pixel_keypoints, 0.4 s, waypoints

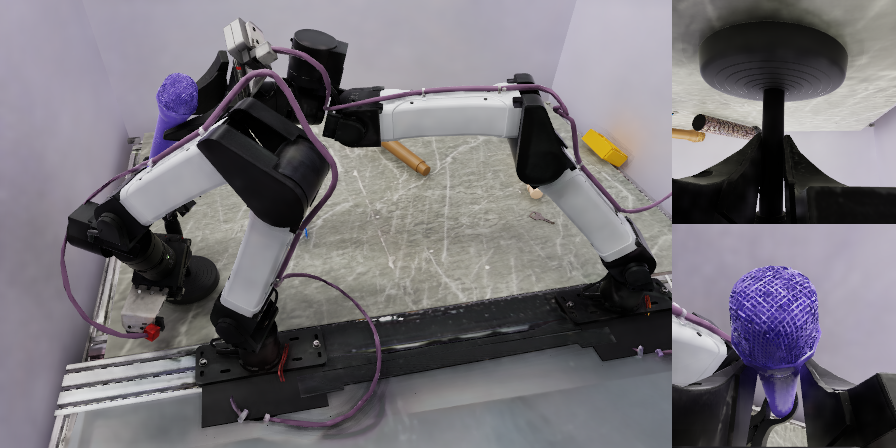R -212 -135 666, -92 8 -39, -24 -90 37, 34. L -269 58 893, 4 35 94, -100 -6 7, 17. Camera 687, -1 -76 -65

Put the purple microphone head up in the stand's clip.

R427343494338351498336332479 L320516498342547499353548500
